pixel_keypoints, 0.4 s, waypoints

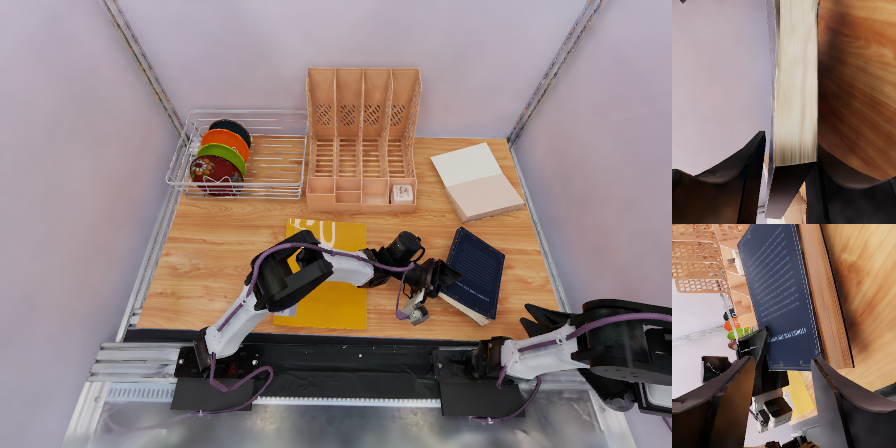R 443 206 736, -19 -58 79, 9 79 61, 44. L 296 143 821, 89 44 8, -31 49 81, 24. Camera 855, -1 -51 -86

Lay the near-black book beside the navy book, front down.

R734708497697623500690646494 L578555502618579494622576517
